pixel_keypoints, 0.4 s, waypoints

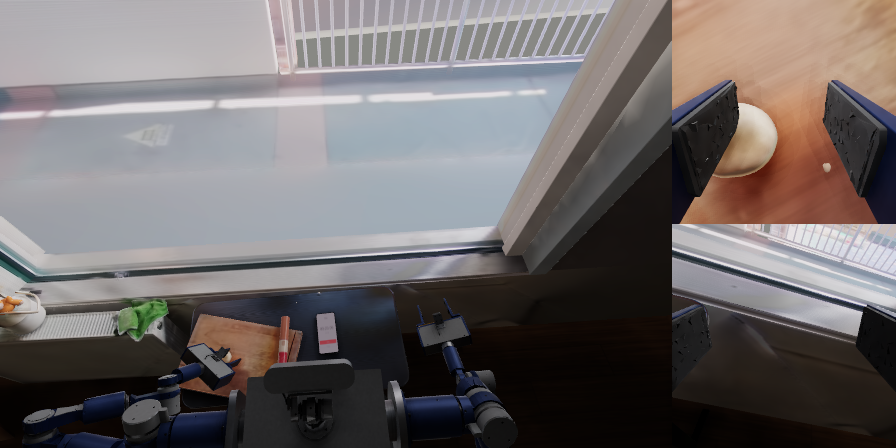R 340 292 1314, -5 -52 85, 95 -29 -12, 86. L -365 466 1305, 31 13 94, 79 52 -33, 48. Camera 1383, -2 -57 -82

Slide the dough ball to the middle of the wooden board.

R606662500 L372711484403711482386689487
